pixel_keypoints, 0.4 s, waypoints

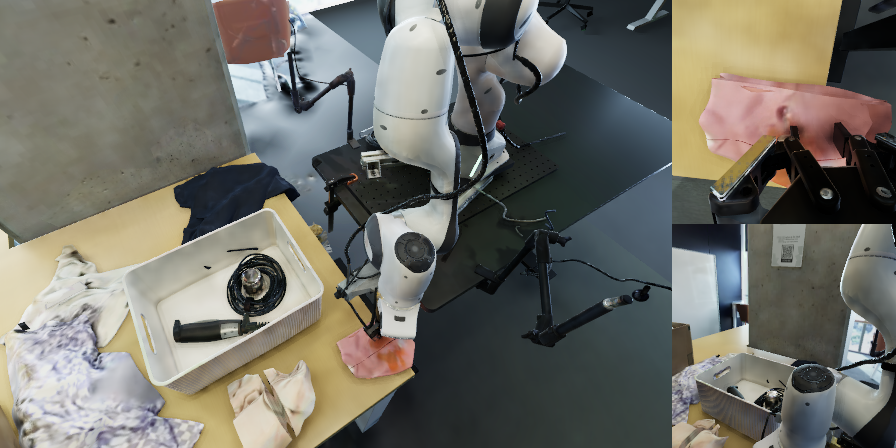R 116 257 842, -4 62 78, 78 -47 42, 40. Camera 868, 0 -60 -80

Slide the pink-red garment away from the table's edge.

R556633508538676505557652509
